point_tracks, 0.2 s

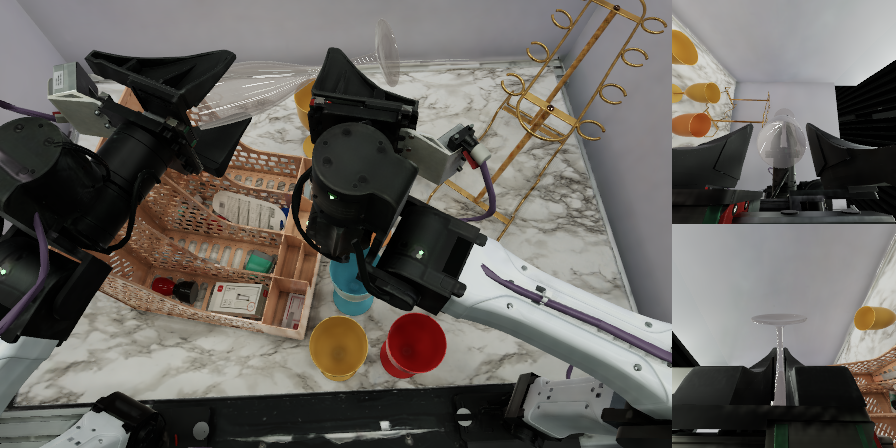R 6 -164 453, 21 -89 40, 3 41 91, 9. L -115 -137 448, 44 -82 37, 0 -41 -91, 87. Camera 797, -1 -40 -92
0: (316.0, 163.3, 0.405)
1: (341.3, 57.3, 0.440)
2: (341.7, 77.7, 0.466)
10: (157.3, 182.9, 0.404)
11: (212.1, 52.8, 0.399)
12: (236.5, 124.2, 0.496)

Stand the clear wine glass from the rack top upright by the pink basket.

0: (316.0, 163.3, 0.405)
1: (341.4, 60.6, 0.444)
2: (341.7, 74.7, 0.462)
10: (157.3, 182.9, 0.404)
11: (217.5, 68.6, 0.417)
12: (232.7, 113.0, 0.478)
